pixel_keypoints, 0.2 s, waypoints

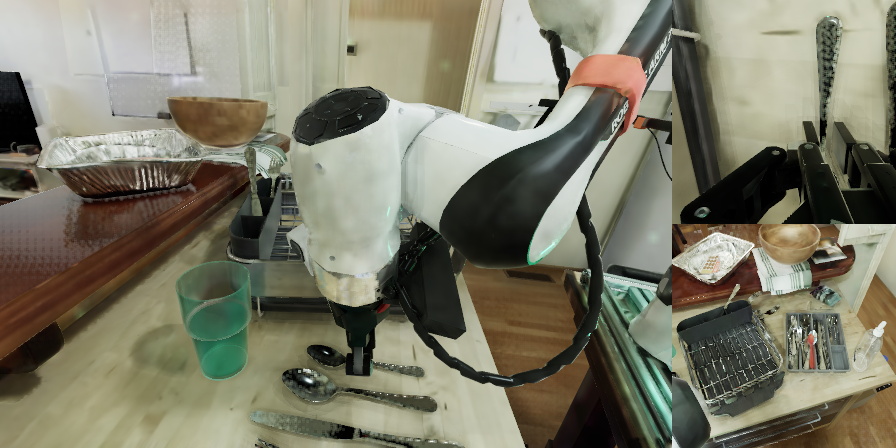R 41 181 449, 12 76 63, -12 65 -76, 15. Camera 374, 4 -91 -42

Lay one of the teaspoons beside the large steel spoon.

R522599464529661478528708459
